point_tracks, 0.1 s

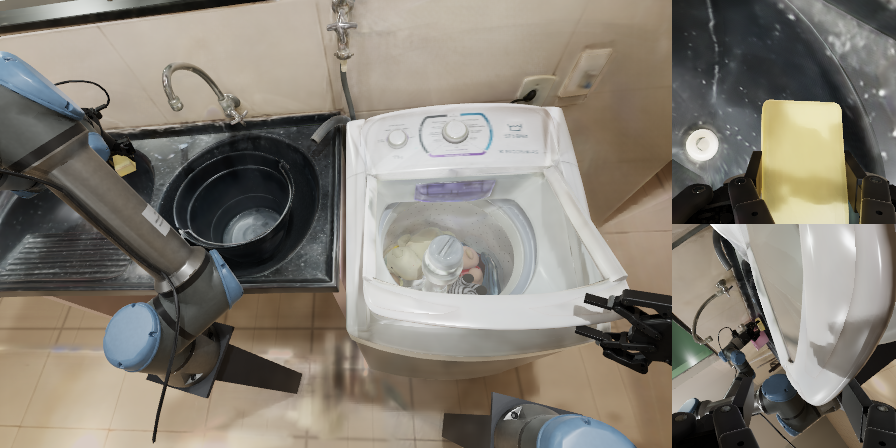R 420 153 583, -78 -22 59, 9 89 45, 61. L -686 -199 1118, -2 27 96, 87 -48 15, 54. Camera 821, -14 -47 -87
0: (682.1, 344.6, 0.512)
1: (590.6, 295.5, 0.565)
2: (579.4, 332.5, 0.601)
10: (100.0, 144.4, 1.002)
11: (134.6, 157.4, 1.123)
12: (112.8, 167.7, 1.112)

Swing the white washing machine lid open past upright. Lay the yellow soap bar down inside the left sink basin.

0: (704.4, 317.5, 0.475)
1: (602.6, 268.9, 0.531)
2: (591.6, 311.2, 0.563)
10: (87.6, 163.1, 1.034)
11: (118.7, 177.3, 1.151)
12: (109.1, 181.2, 1.148)
